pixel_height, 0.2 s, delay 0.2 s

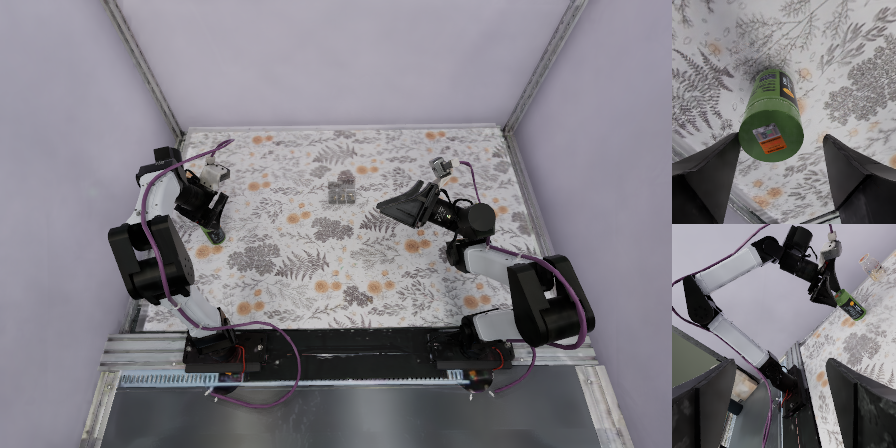R 102 681 443, -92 -25 31, 1 77 64, 76. L -356 855 514, 21 93 29, 85 -3 -53, 70. Camera 966, -1 86 51, 100 1 0

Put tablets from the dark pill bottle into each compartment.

R385206286500500500500 L208219106503500502501
